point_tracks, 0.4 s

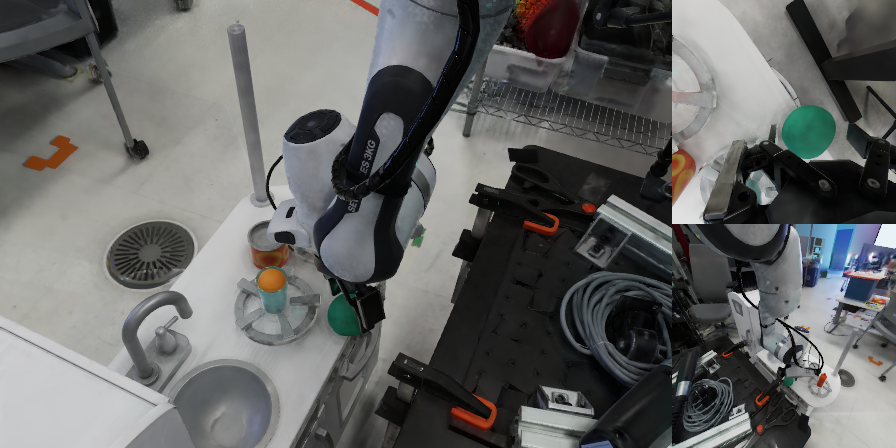R 25 131 921, 15 71 69, 50 54 -68, 85. Camera 820, 0 -65 -76
0: (340.6, 256.7, 0.839)
1: (335.2, 288.6, 0.956)
2: (370.6, 332.5, 0.886)

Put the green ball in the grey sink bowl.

0: (339.3, 257.5, 0.845)
1: (340.9, 297.5, 0.948)
2: (361.4, 322.5, 0.908)
